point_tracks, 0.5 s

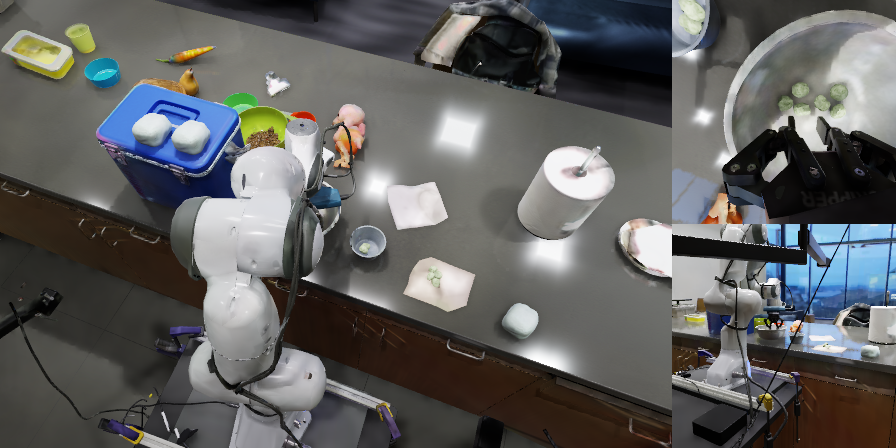R -77 -36 1301, 0 54 84, -99 13 -8, 36. Camera 1141, 0 -52 -86
0: (307.0, 186.2, 1.200)
1: (318.8, 210.1, 1.304)
2: (299.7, 212.6, 1.299)

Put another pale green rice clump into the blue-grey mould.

0: (307.7, 193.0, 1.221)
1: (319.5, 215.3, 1.326)
2: (300.6, 217.8, 1.322)
